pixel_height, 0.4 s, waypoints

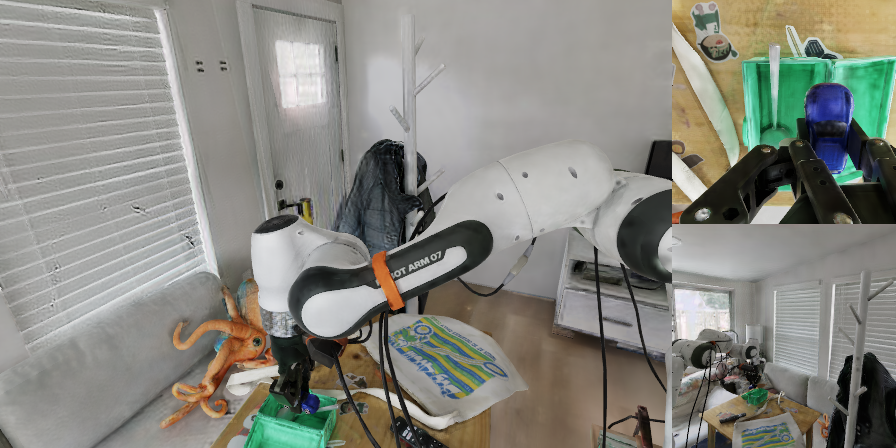R -100 523 495, 0 100 0, -34 0 -94, 32. Camera 635, -2 36 93, 100 7 0

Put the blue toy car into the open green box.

R301398103500500500469
